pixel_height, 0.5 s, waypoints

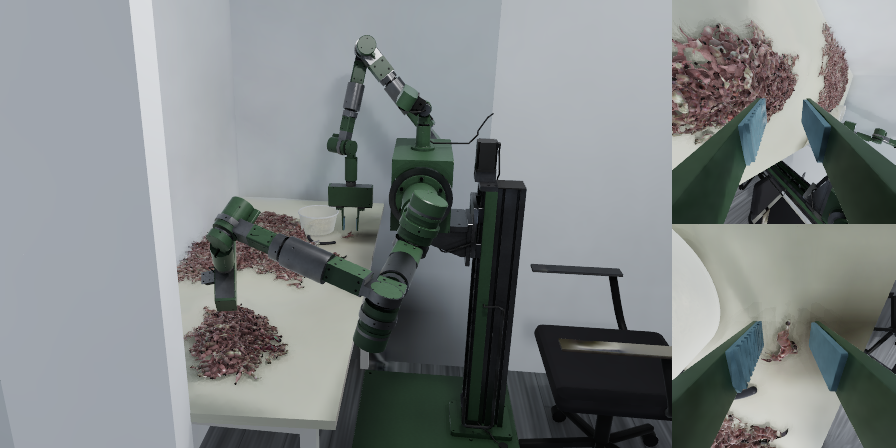R 51 779 2112, 0 100 0, 99 0 -11, 42. L -245 640 1316, -9 71 70, -8 -71 70, 34. Camera 811, 0 34 94, 100 0 0

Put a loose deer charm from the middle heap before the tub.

R351212083499500501501 L229289171
